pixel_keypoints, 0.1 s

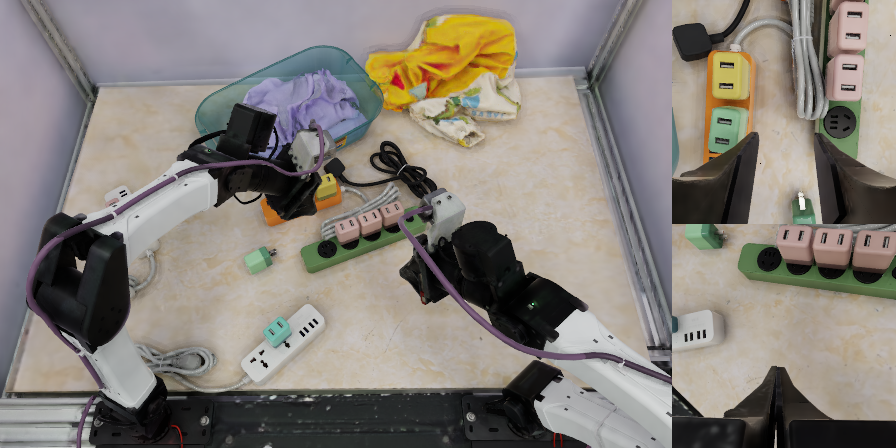R 111 72 872, -57 -26 78, 80 -37 47, 0. L -50 -45 983, 69 8 72, 41 77 -49, 41. Camera 951, -5 -50 -87

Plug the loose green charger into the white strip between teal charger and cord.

R626609500 L405485498474499482458456484
